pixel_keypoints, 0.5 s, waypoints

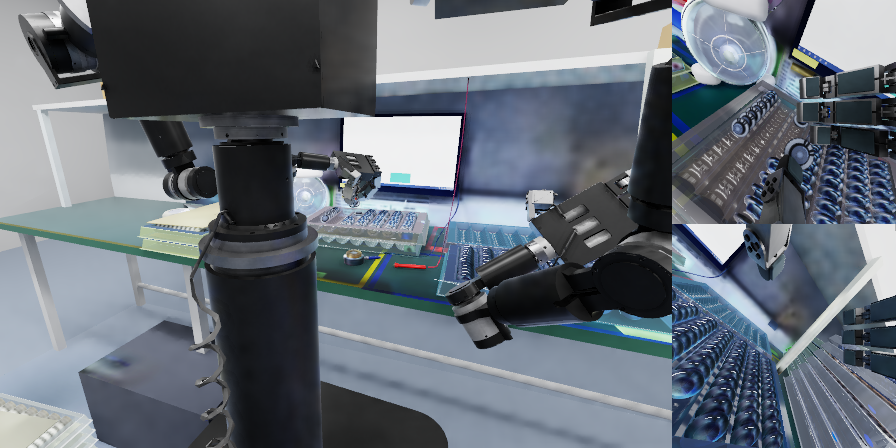R 478 -34 632, 38 9 92, -92 -9 39, 114, tips -112 -40 144, -162 -174 131, -137 -196 130, -109 -214 123. L 66 -80 1099, -30 74 61, 49 -43 76, 21, tips -111 68 129, -106 108 123, -69 111 122, -48 131 116. Camera 353, -1 -96 -28

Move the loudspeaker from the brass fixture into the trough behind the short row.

R756459502774478501696470501t500500500i501501500m500500500r500501500 L530429552519468544518473550t500500500i500500500m500499500r500500500
